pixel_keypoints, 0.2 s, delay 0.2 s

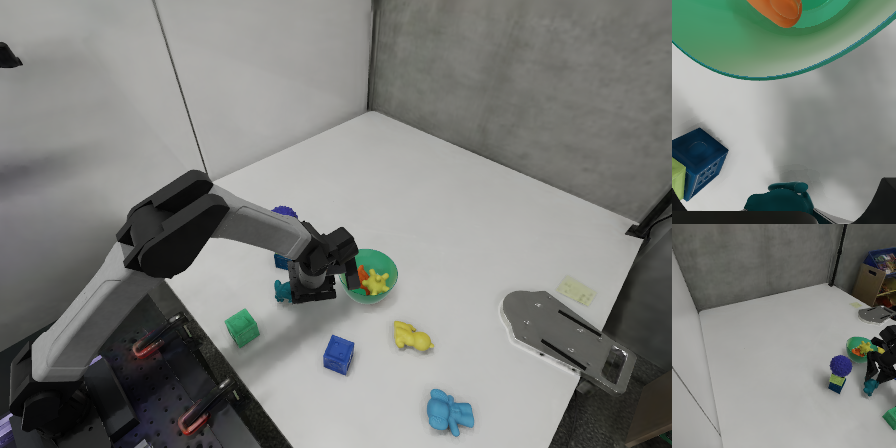R -105 158 816, -10 41 91, 17 91 -39, 49. Camera 741, 1 -73 -69

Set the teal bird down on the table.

R459582508458581506460618510
